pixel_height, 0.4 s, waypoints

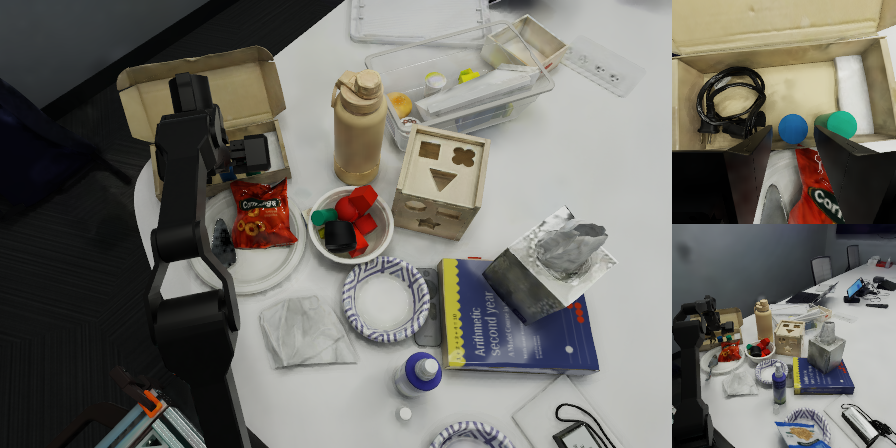R -217 682 448, -9 90 43, 99 2 16, 38. Camera 761, 0 90 43, 100 0 0

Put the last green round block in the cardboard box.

R220161092500500500501
